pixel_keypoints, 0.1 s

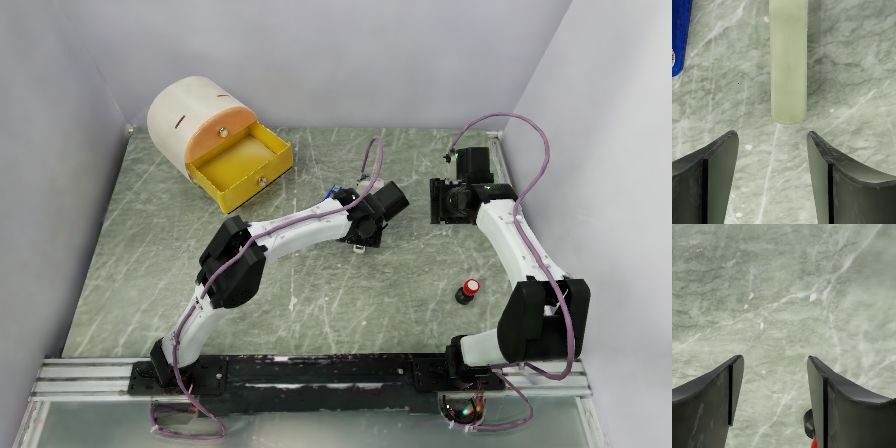R 256 -18 973, -6 -4 100, 100 -2 6, 48. L 51 30 1002, 2 -3 100, 99 16 -1, 50. Camera 948, 4 -52 -85

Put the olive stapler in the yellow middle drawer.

R625491500 L523519497539517496508510498
